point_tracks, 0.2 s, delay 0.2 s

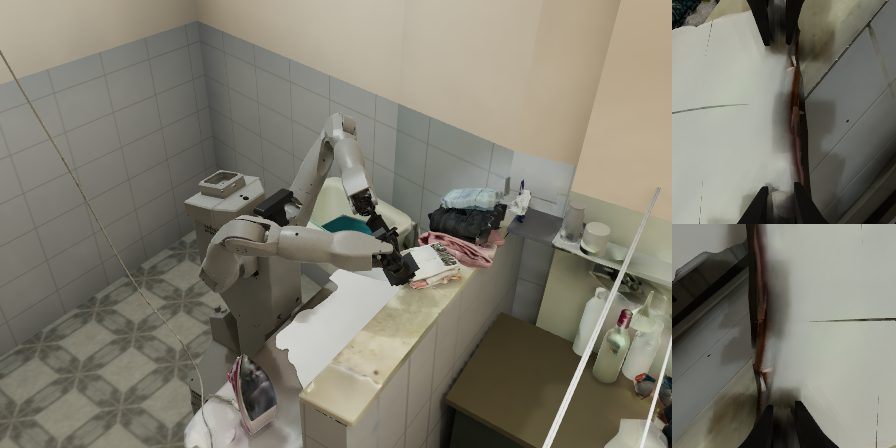R 235 172 1900, 40 38 84, 83 -54 -14, 11. L 208 113 1989, 52 83 -18, -82 55 15, 13. Base. Camera 1572, 0 -83 -56
0: (397.5, 265.7, 1.800)
1: (405.1, 280.2, 1.903)
2: (413.1, 275.1, 1.898)
10: (378.7, 227.7, 2.011)
11: (393.7, 260.2, 1.991)
12: (401.9, 254.9, 1.987)
base: (0.000, 0.000, 0.000)

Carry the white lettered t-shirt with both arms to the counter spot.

0: (398.1, 262.7, 1.795)
1: (407.1, 276.7, 1.896)
2: (412.3, 273.4, 1.893)
10: (379.3, 225.4, 2.005)
11: (395.7, 256.9, 1.985)
12: (400.7, 253.7, 1.982)
